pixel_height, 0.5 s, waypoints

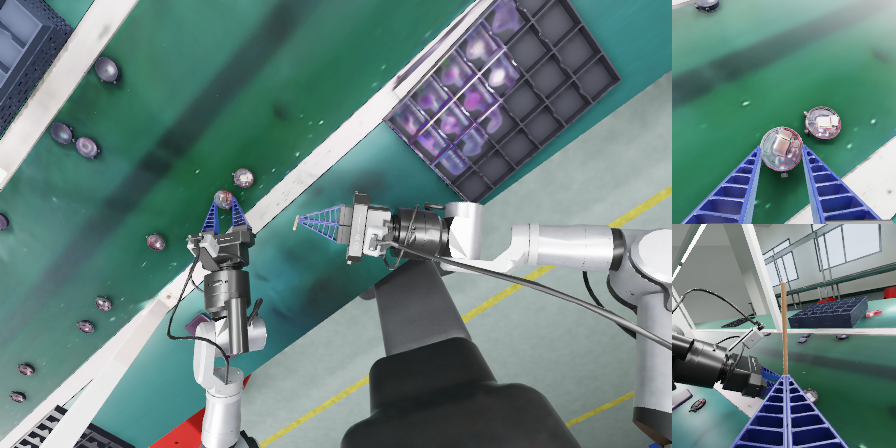R -58 535 -238, -99 -4 12, 11 26 96, 2. L -244 680 -261, -14 63 76, 98 -1 19, 41. Camera 706, 0 91 -42, 100 0 0

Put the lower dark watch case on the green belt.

R303220170500500500498 L224201011499487499481
